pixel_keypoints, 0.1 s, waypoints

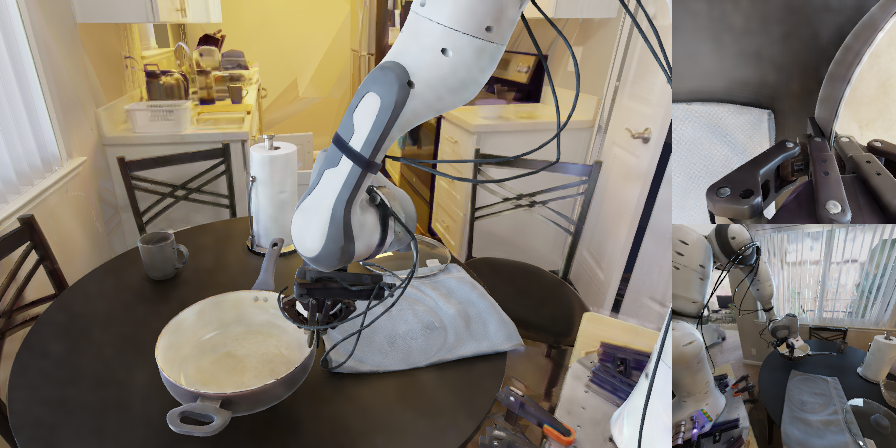R -40 204 766, -15 91 38, -97 -6 -22, 5. Camera 600, -1 -91 -42

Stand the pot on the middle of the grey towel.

R503556579500640571491642567
